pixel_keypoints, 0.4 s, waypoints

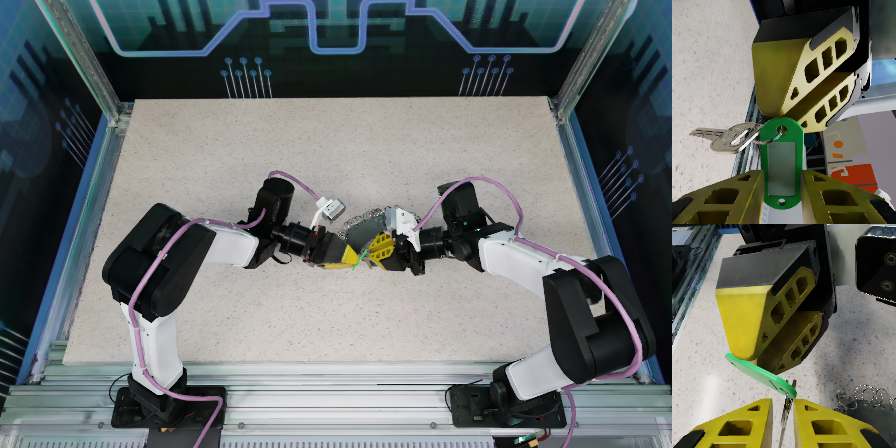R 73 56 916, -91 18 37, 4 -85 52, 12. L 30 69 911, 94 35 -6, 3 -25 -97, 20. Camera 953, -1 -50 -86

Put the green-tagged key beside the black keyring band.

R601528503538553504538535501 L457522500517553505515557495
